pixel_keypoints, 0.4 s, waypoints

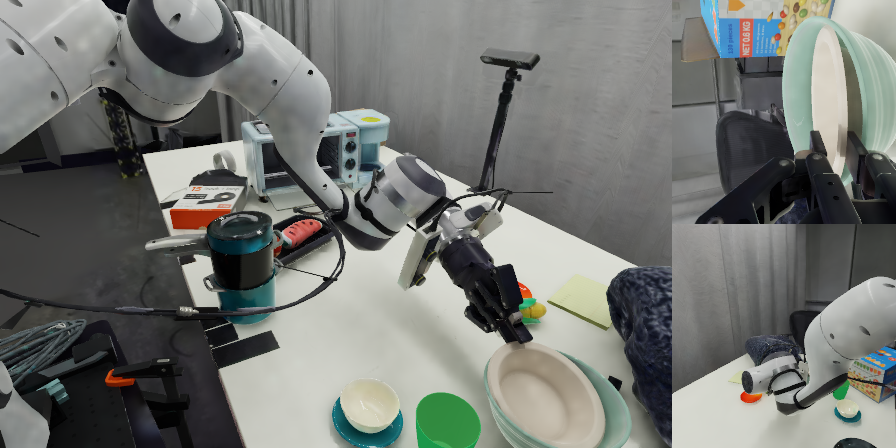R 257 161 572, 32 72 -62, -12 68 73, 21. Camera 519, 0 -88 -47

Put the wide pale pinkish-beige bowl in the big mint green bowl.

R642542446682657500666663505
